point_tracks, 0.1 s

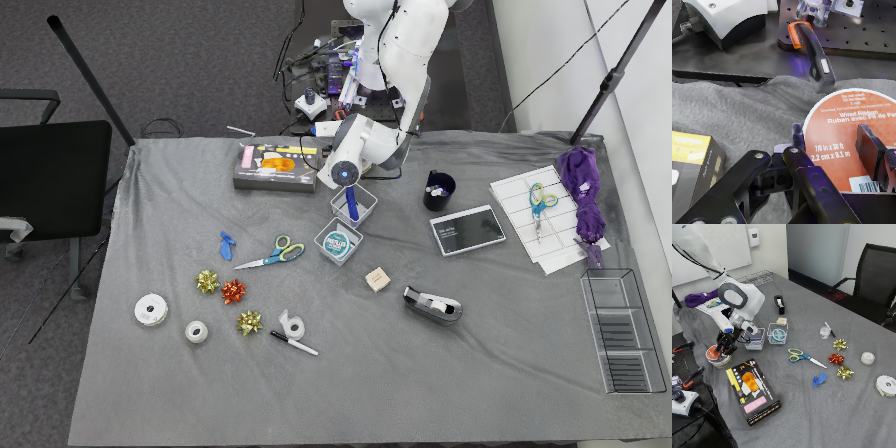R 30 -237 1592, 2 -34 94, 100 -4 -4, 43. Camera 1392, 0 -45 -89
0: (345.7, 154.3, 1.480)
1: (335.5, 146.3, 1.594)
2: (356.4, 145.2, 1.591)

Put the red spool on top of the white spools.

0: (346.7, 154.8, 1.482)
1: (342.6, 147.3, 1.597)
2: (353.0, 146.8, 1.595)
